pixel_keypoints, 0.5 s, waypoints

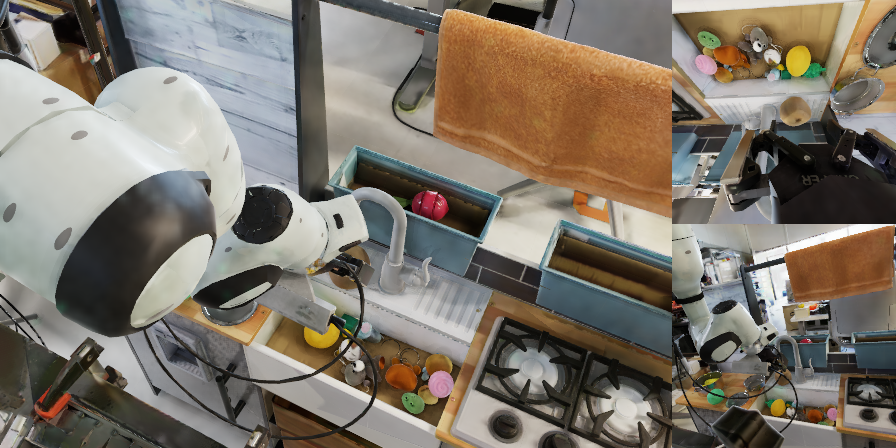R -2 63 1018, 24 21 95, -88 -37 31, 89. Camera 921, 0 -64 -77

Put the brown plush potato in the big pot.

R484538509534577508475538507
